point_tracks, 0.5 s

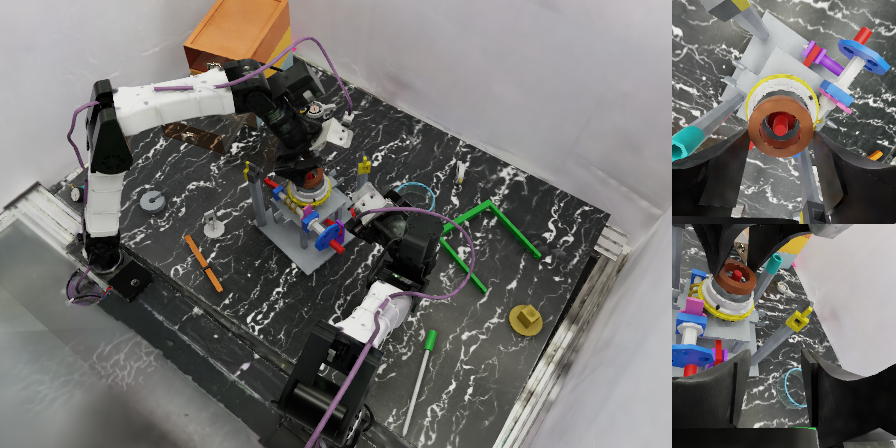R 62 -47 1059, -50 -69 53, 73 -66 -18, 50. L -59 -110 1139, 48 56 68, -22 83 -52, 61. Camera 1105, 1 -53 -85
0: (405.4, 244.6, 0.996)
1: (355.3, 211.6, 1.065)
2: (383.0, 186.3, 1.052)
10: (273.0, 129.4, 1.058)
11: (301.3, 185.3, 1.118)
12: (311.3, 153.9, 1.160)

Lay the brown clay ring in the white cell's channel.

0: (405.4, 244.6, 0.996)
1: (355.3, 211.6, 1.065)
2: (382.9, 186.4, 1.052)
10: (275.0, 132.9, 1.067)
11: (305.0, 180.4, 1.138)
12: (310.0, 165.1, 1.159)
